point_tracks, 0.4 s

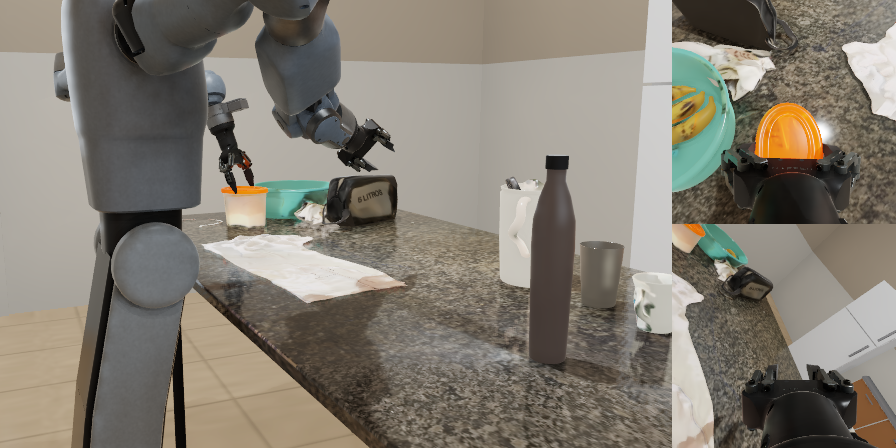R 91 -125 1324, 47 20 86, 66 -72 -20, 44. L -251 -90 1902, 33 94 4, -34 16 -93, 97. Camera 331, 0 -99 -17
0: (355.0, 139.9, 1.221)
1: (371.9, 171.0, 1.330)
2: (394.6, 146.3, 1.317)
10: (230.3, 149.9, 1.897)
11: (234.7, 193.7, 1.848)
12: (254.6, 188.7, 1.957)

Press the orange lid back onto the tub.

0: (355.0, 139.9, 1.221)
1: (371.8, 171.1, 1.331)
2: (394.7, 146.1, 1.317)
10: (230.3, 149.9, 1.897)
11: (234.1, 193.9, 1.845)
12: (255.1, 188.6, 1.959)
